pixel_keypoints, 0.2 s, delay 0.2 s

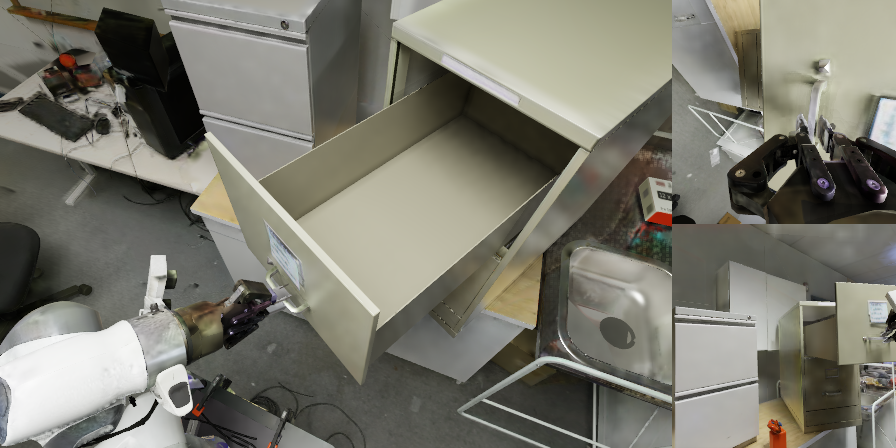R -92 120 615, 69 -16 70, 36 -76 -53, 12. Camera 1105, -1 -58 -81

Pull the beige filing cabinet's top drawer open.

R348680465419638465423627474
